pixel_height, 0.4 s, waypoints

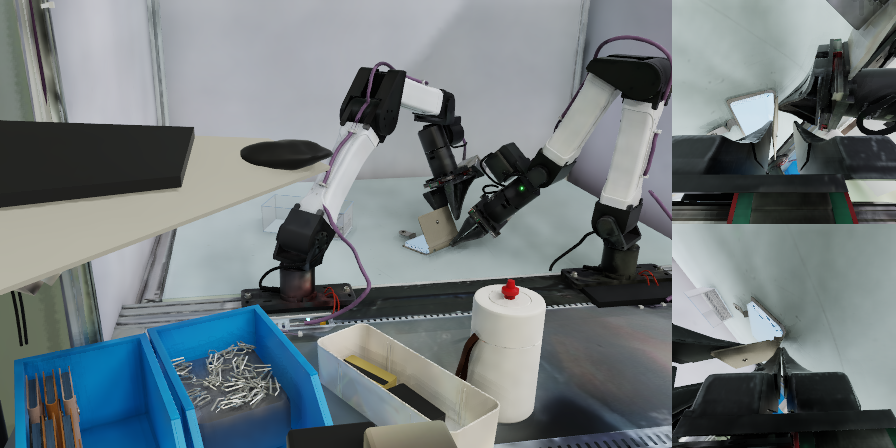R 261 514 1296, -61 71 34, 62 70 -36, 0. L 250 465 1321, 35 88 -30, 64 -47 -61, 30. Camera 534, 0 35 94, 100 0 0

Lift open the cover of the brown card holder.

R458242017500500500500 L454211084492498496501
